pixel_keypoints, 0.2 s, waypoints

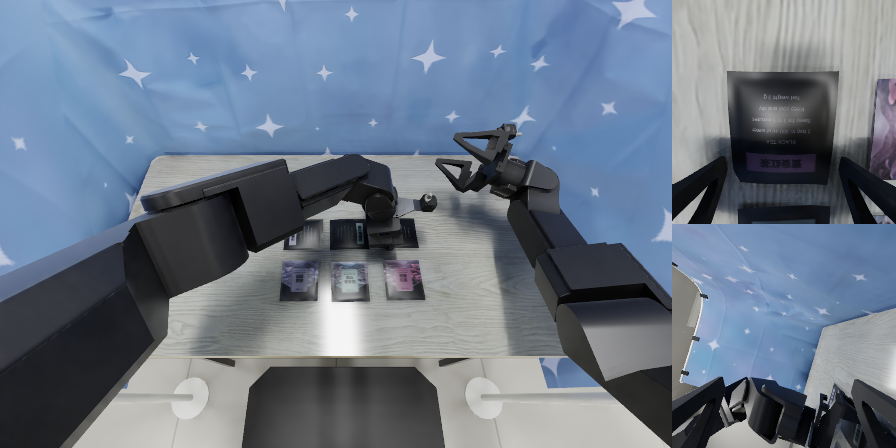R 225 -142 589, -90 -42 10, -1 25 97, 98. L 115 14 676, 25 48 84, 0 87 -50, 86. Base. Camera 610, 0 -50 -87

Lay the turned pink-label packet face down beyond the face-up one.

R671429501627368495602413504 L542466501552543497548478502
